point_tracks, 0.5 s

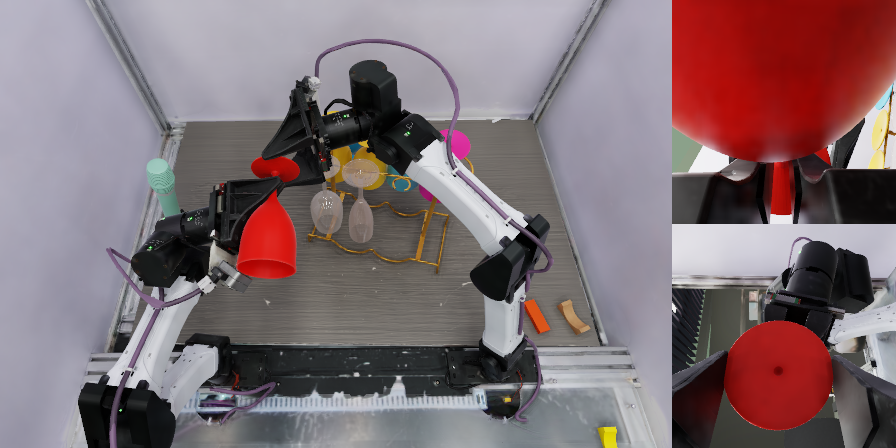R -94 -92 643, -96 28 -7, 6 45 89, 76. L -95 -54 624, 94 -21 -25, 32 39 87, 10. Camera 965, -2 -50 -87
0: (348.9, 145.6, 0.652)
1: (269.9, 147.0, 0.601)
2: (281.7, 182.0, 0.686)
10: (206.7, 206.0, 0.655)
11: (278.6, 192.9, 0.637)
12: (269.9, 183.9, 0.612)

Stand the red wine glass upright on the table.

0: (348.9, 145.6, 0.652)
1: (269.1, 144.6, 0.595)
2: (282.4, 183.8, 0.691)
10: (206.7, 205.9, 0.655)
11: (277.2, 191.5, 0.633)
12: (271.4, 185.4, 0.616)
